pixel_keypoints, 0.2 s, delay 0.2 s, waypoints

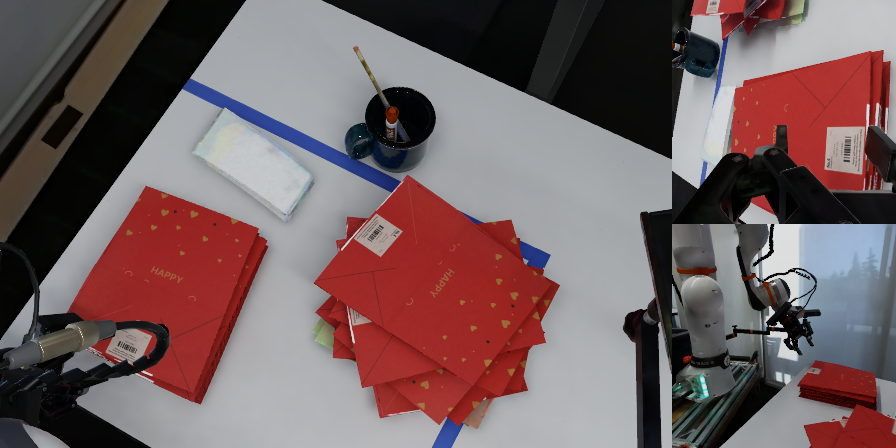R -289 161 1131, 67 -14 73, -22 90 37, 61. Camera 1251, 0 -40 -91

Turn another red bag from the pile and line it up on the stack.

R181738493274659495266737494
